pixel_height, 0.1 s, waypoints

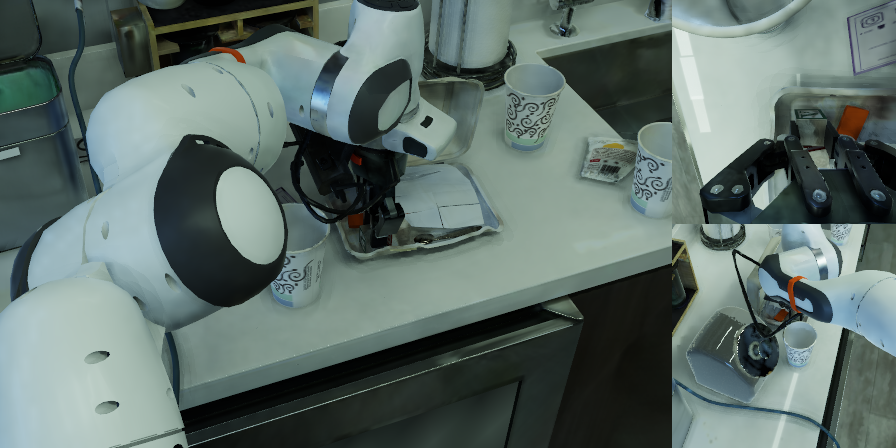R 55 829 891, -1 100 0, -28 0 96, 29. Camera 859, 0 68 74, 100 0 0

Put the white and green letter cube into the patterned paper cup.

R375223045500500499471
